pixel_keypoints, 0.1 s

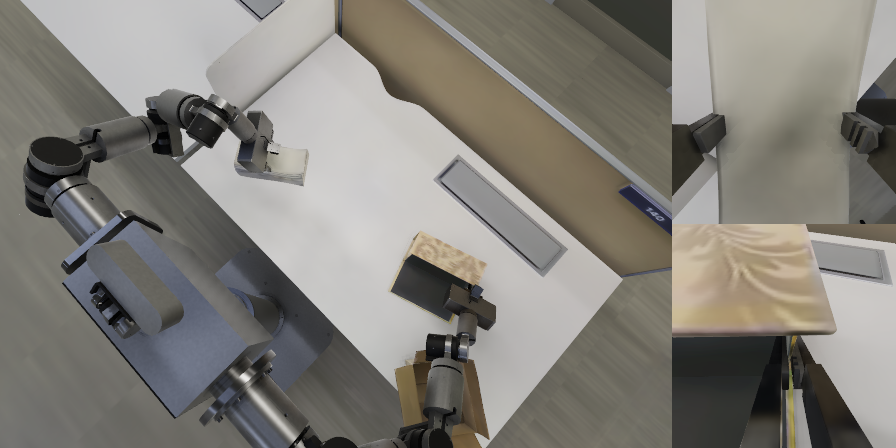R 437 192 1274, 35 -48 80, 88 45 -11, 3. L -185 -188 1168, 26 28 93, -14 96 -25, 66. Camera 1354, 0 -24 -97

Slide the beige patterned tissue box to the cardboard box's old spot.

R632625500633587500637590500 L419376500436415504439394496
